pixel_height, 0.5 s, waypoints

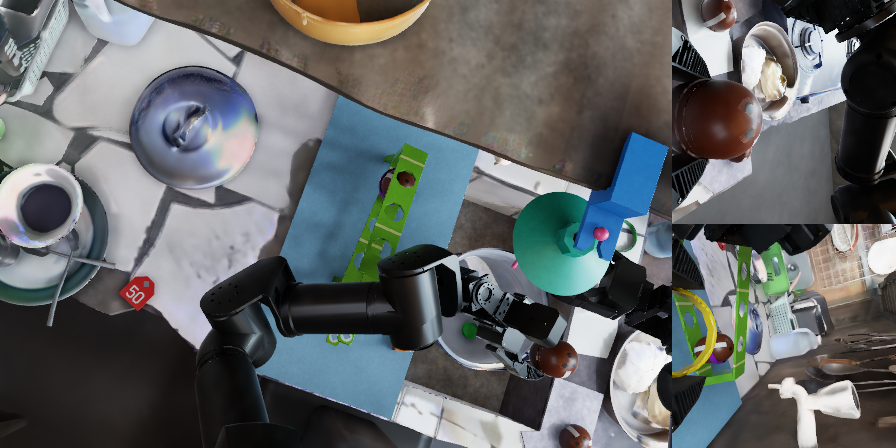R 453 935 84, -86 18 49, 52 21 83, 67. L 463 984 -80, 74 49 -46, -52 -1 -85, 60. Camera 1380, 12 98 13, 99 -12 0

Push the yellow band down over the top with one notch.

R578330493506480478459 L546355395500500500459
